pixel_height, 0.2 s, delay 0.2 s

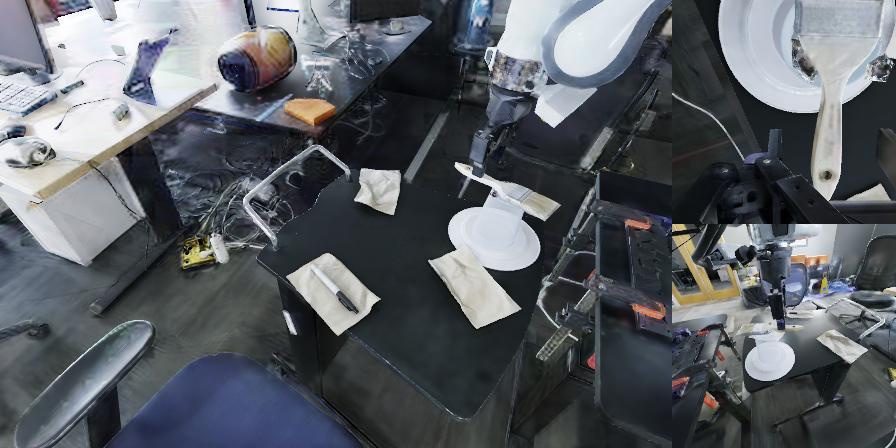R 294 416 593, 0 100 2, -72 2 -69, 62. Camera 577, -1 70 72, 100 1 0

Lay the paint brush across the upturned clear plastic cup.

R504132239497502500526
